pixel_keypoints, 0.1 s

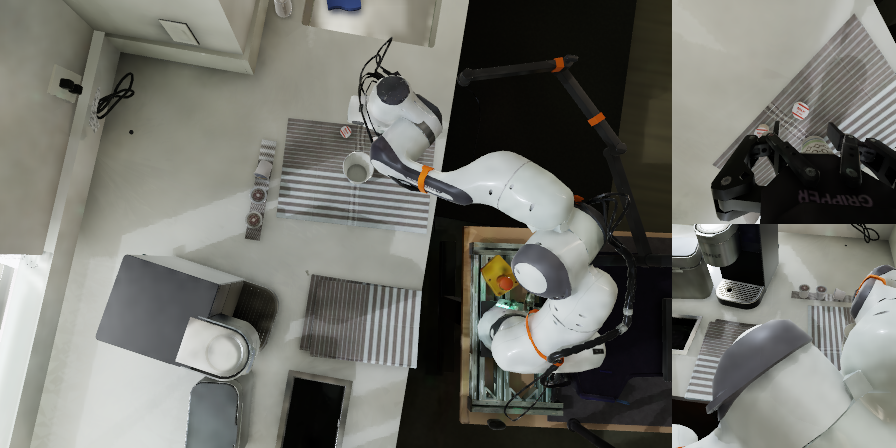R 114 -249 1355, -1 9 100, 57 82 -6, 71. Camera 1429, 0 -8 -100

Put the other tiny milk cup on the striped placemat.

R549342454533337458556386458
